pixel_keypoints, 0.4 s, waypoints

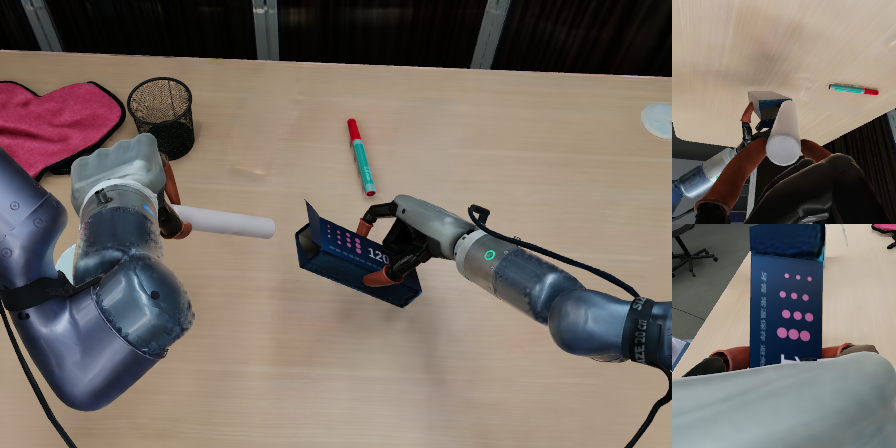R 38 45 852, -87 43 24, -16 -71 69, 52, tips -7 92 124, -17 135 144, -21 86 87, -36 86 75, -51 88 65. L -157 -8 702, 56 25 79, -36 -78 51, 22, tips 24 93 112, 46 115 136, 40 78 83, 51 81 67, 66 79 55. Camera 861, 2 -54 -84

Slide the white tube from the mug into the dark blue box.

R621493499537586502526525497t500500500i500500500 L263444511358485502362507517t500500500
